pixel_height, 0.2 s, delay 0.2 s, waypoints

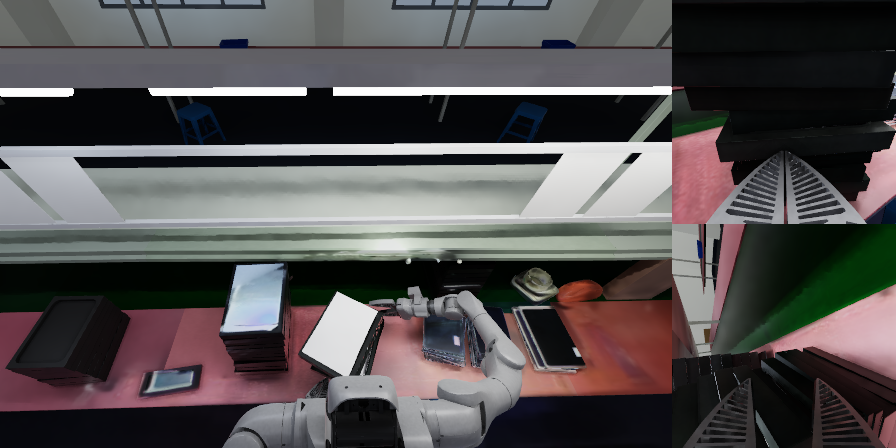R 188 1221 576, -85 49 20, 46 87 -18, 67. L -29 1252 285, 42 35 84, 89 0 -45, 0. Camera 1399, 1 75 66, 100 -1 0

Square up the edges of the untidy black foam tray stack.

R375310175500501498501 L329375147501500500500
